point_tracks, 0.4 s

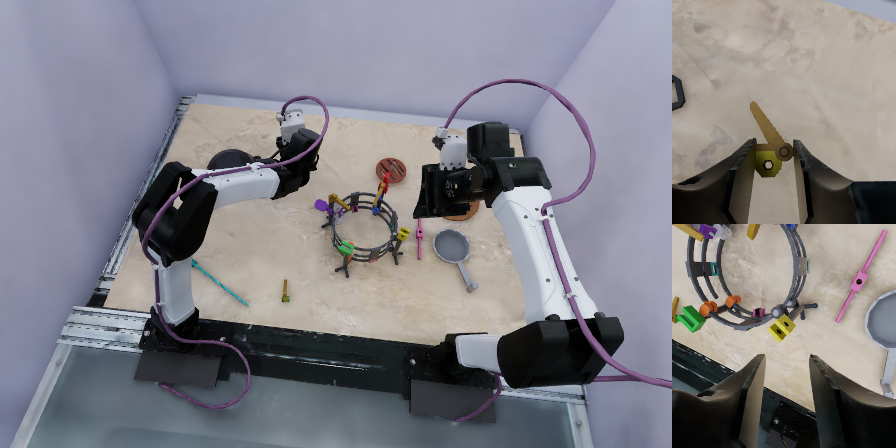R 189 -28 746, -38 3 93, 92 -6 38, 35. L -99 -184 958, -9 -55 83, 99 -17 0, 31. Camera 864, 2 -47 -88
0: (466.0, 206.3, 0.635)
1: (414.4, 211.2, 0.735)
2: (436.0, 210.0, 0.756)
10: (299.8, 175.9, 0.859)
11: (308.8, 154.8, 0.958)
12: (290.4, 157.9, 0.958)

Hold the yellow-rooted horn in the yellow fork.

0: (421.6, 162.3, 0.676)
1: (364.7, 163.8, 0.742)
2: (380.8, 171.1, 0.781)
10: (298.2, 191.6, 0.734)
11: (309.5, 162.3, 0.825)
12: (301.9, 164.8, 0.830)
